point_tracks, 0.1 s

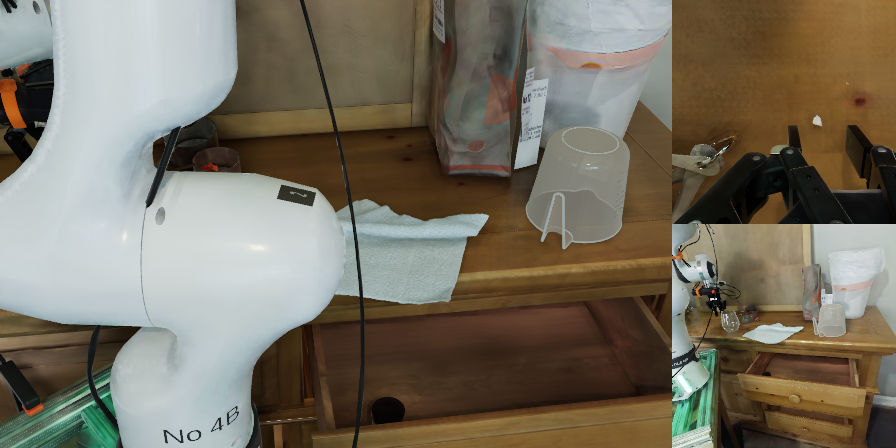R -367 -55 1032, -1 82 58, -99 5 -9, 39. Camera 604, 0 -81 -58
0: (54.0, 106.5, 0.963)
1: (94.0, 183.7, 1.035)
2: (50.6, 185.8, 1.030)

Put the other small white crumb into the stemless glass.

0: (54.6, 113.6, 0.965)
1: (91.5, 189.9, 1.037)
2: (55.2, 191.8, 1.033)
